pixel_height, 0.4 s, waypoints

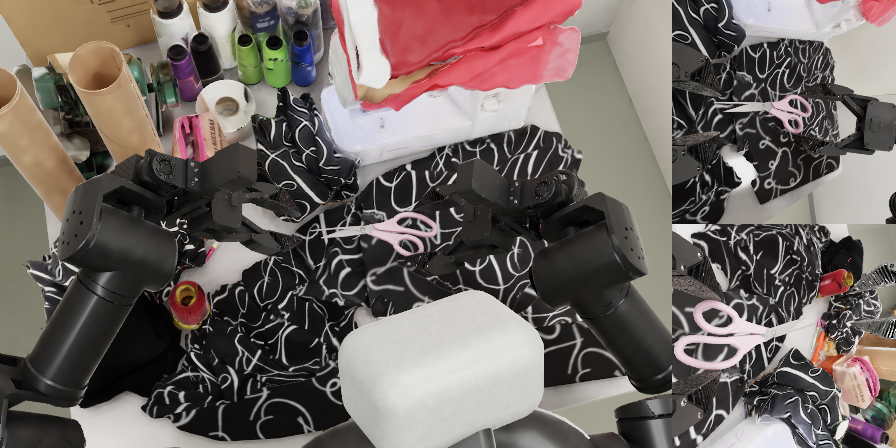R 113 1158 423, -69 71 11, 16 1 99, 70. L -59 1100 414, 71 70 3, 4 0 -100, 36. Camera 1305, 0 93 36, 100 0 0

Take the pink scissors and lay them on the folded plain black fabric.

R376244155501497501459 L294227205500500500501
